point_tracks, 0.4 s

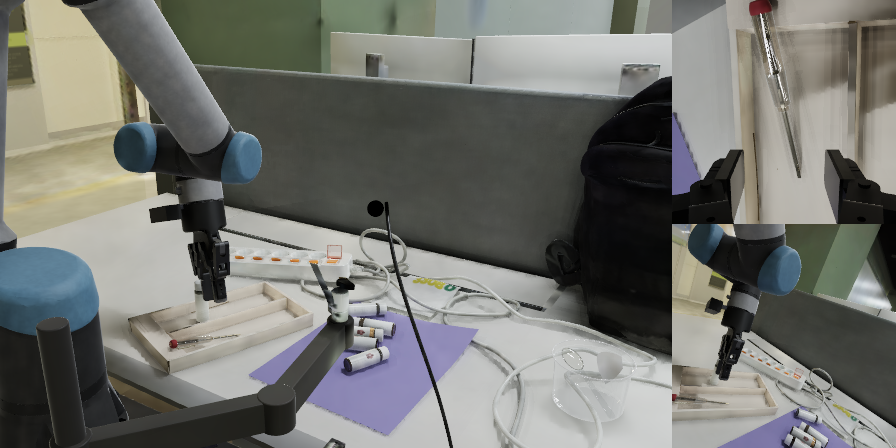R -210 116 1105, 13 99 4, -53 4 85, 42. Camera 566, 0 -94 -33
0: (204.2, 222.5, 1.101)
1: (220.8, 292.5, 1.079)
2: (207.4, 290.6, 1.132)

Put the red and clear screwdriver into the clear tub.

0: (163.4, 229.1, 1.069)
1: (192.4, 297.1, 1.052)
2: (175.4, 298.8, 1.100)
